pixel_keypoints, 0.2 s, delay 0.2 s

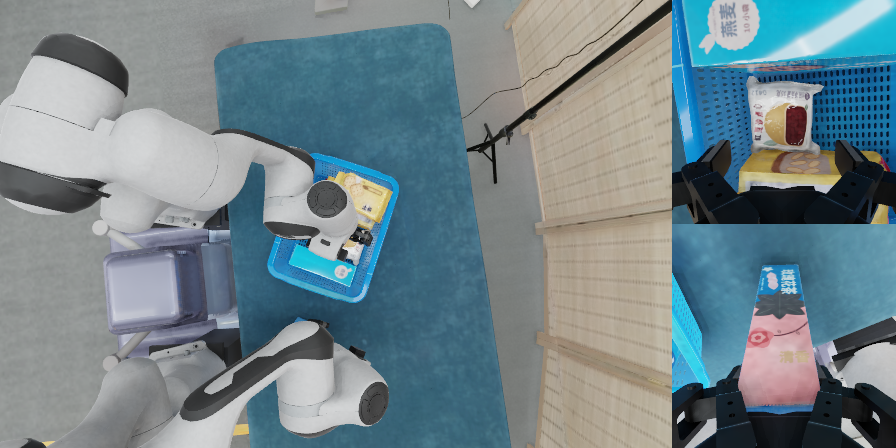R -88 271 930, -46 -6 89, -38 92 -14, 45. L 25 26 1019, 13 22 97, -91 -37 20, 85. Camera 1136, 0 -9 -100

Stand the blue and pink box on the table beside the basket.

R482694494467646493458681497 L506504501493508501530532500
